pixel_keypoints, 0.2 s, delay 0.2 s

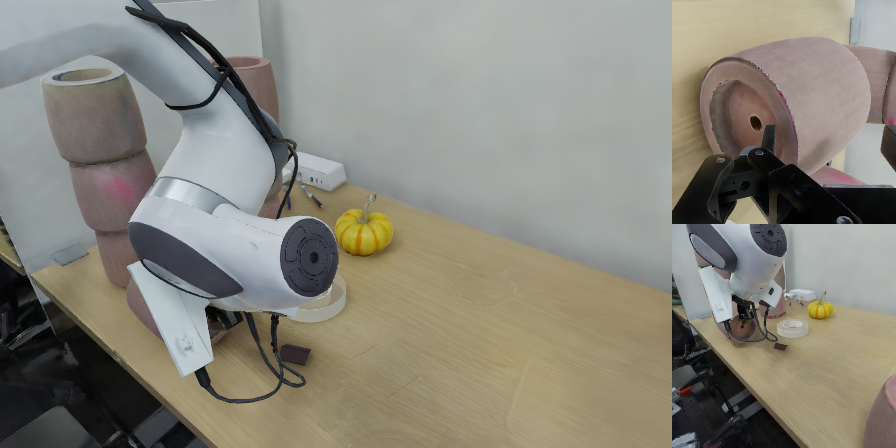R -220 89 653, -59 17 79, -40 -91 -10, 77. Camera 556, 0 -85 -52

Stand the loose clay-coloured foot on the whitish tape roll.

R387585540370635532344555535
